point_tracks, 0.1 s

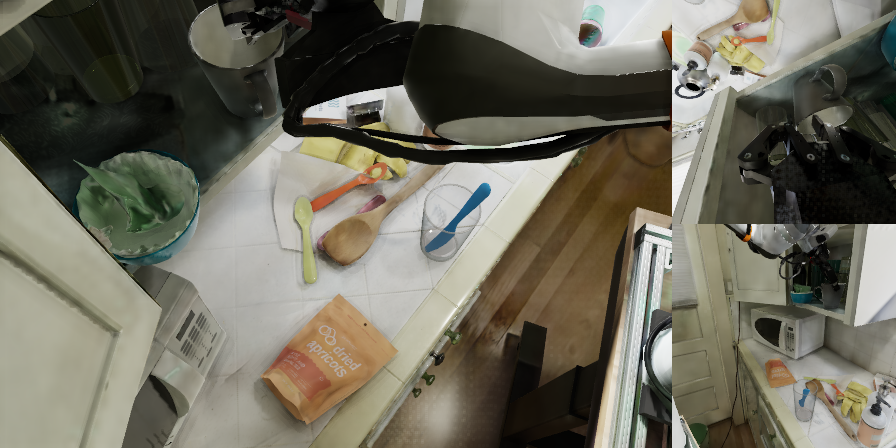R -67 -201 565, -36 -2 93, -89 29 -34, 42. Camera 870, 0 -45 -89
0: (307.4, -17.0, 0.453)
1: (298.7, 23.1, 0.575)
2: (242.6, 33.4, 0.554)

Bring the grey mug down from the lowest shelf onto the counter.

0: (312.9, -15.8, 0.454)
1: (303.0, 23.2, 0.577)
2: (246.9, 33.6, 0.556)
